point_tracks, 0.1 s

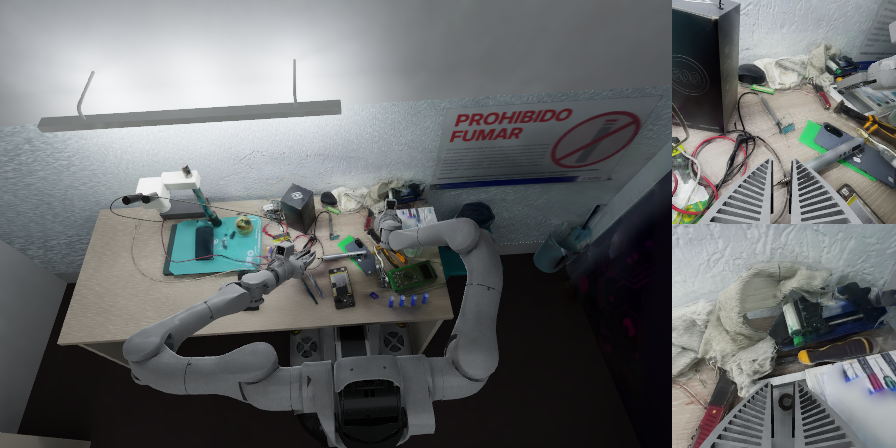R 210 -34 1592, 9 -20 97, 99 9 -7, 20. L -93 109 1438, 47 -26 85, 88 23 -41, 18. Camera 1367, -2 -53 -85
0: (388.1, 221.4, 1.475)
1: (381.9, 215.3, 1.593)
2: (391.8, 216.1, 1.590)
10: (293.0, 264.2, 1.336)
11: (315.3, 254.4, 1.430)
12: (306.7, 251.8, 1.446)

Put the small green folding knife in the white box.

0: (389.1, 217.3, 1.453)
1: (383.1, 211.3, 1.571)
2: (392.7, 212.1, 1.568)
10: (293.0, 264.1, 1.337)
11: (315.3, 254.4, 1.430)
12: (306.6, 251.8, 1.446)
